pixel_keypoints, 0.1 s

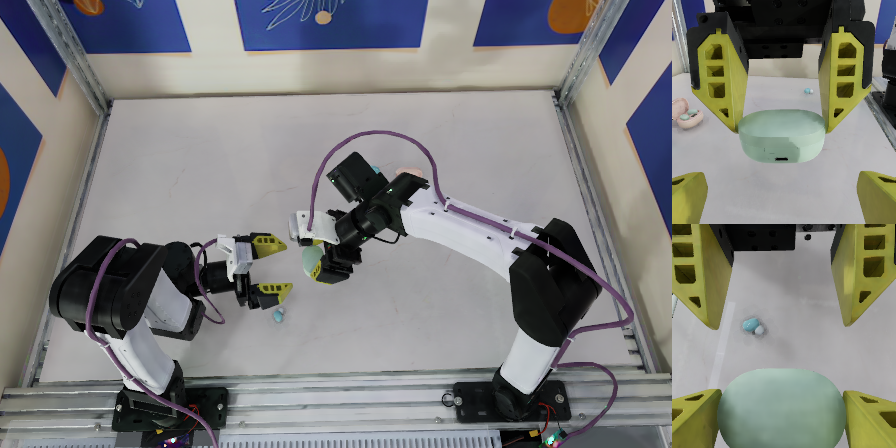R -40 63 911, -64 49 60, -16 -84 52, 60. L -93 78 915, 98 -15 9, 17 84 -51, 73. Camera 959, -2 -51 -86

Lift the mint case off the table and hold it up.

R516500486472576484467522481 L383580500452600498446529502
